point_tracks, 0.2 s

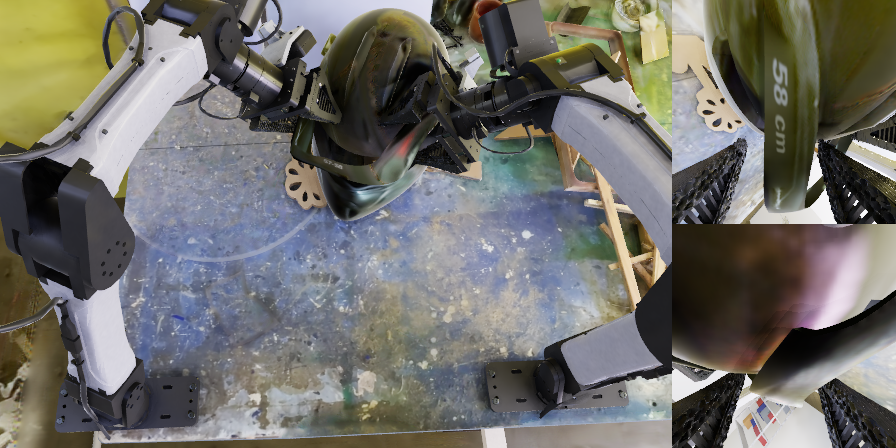R 92 -115 727, -73 18 66, 61 59 52, 75. L -30 -144 753, 65 33 69, 74 -7 -67, 75. Camera 830, 0 -37 -93
0: (485.5, 110.0, 0.648)
1: (384.0, 113.5, 0.703)
2: (422.8, 161.1, 0.752)
10: (249.1, 76.1, 0.671)
11: (339.8, 113.9, 0.721)
12: (291.2, 127.1, 0.785)

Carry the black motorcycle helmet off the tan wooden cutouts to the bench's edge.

0: (486.3, 110.2, 0.647)
1: (384.6, 114.0, 0.701)
2: (422.8, 161.2, 0.750)
10: (247.7, 74.1, 0.667)
11: (339.4, 111.6, 0.717)
12: (291.1, 125.2, 0.780)
